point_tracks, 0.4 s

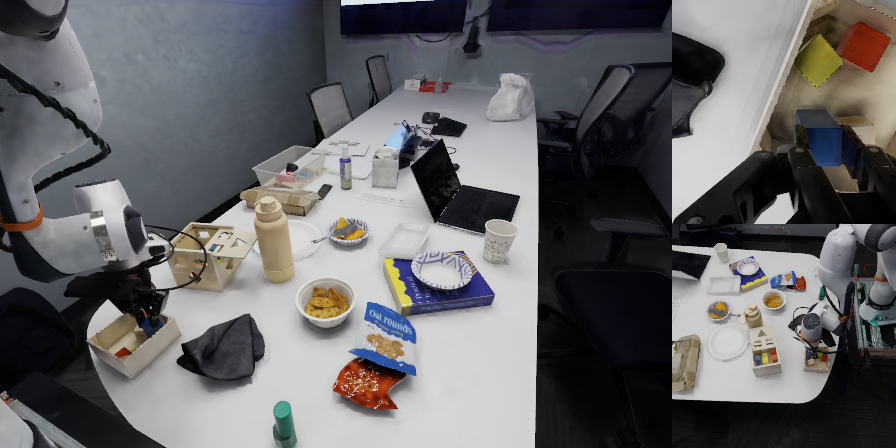R -440 229 769, 3 89 45, -99 -2 10, 28. Camera 649, -4 -85 -53
0: (132.5, 279.9, 0.716)
1: (157.8, 322.3, 0.767)
2: (138.7, 321.3, 0.772)

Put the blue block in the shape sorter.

0: (132.2, 278.9, 0.715)
1: (152.1, 321.1, 0.767)
2: (144.1, 320.7, 0.769)
